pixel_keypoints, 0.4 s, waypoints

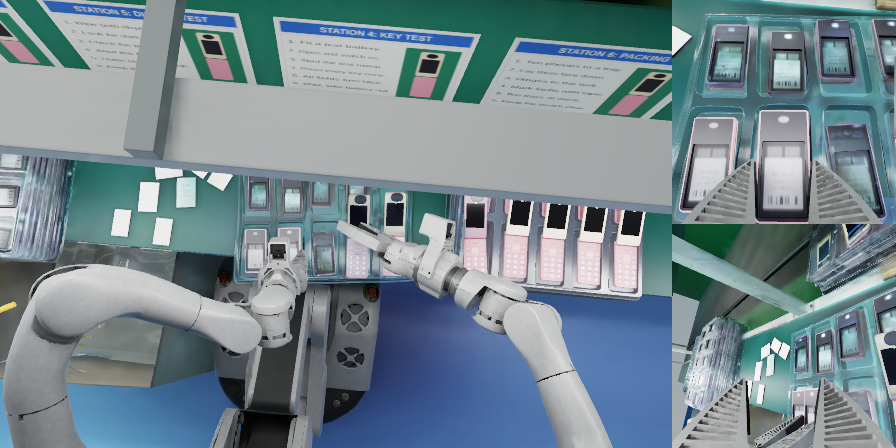R 38 8 1105, -73 -38 57, 60 7 80, 65. L -112 73 1268, 1 -28 96, 100 -2 -1, 50. Camera 1328, 0 -15 -99

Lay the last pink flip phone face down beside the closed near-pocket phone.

R564541500505504498530507502 L449573504465546504441546503
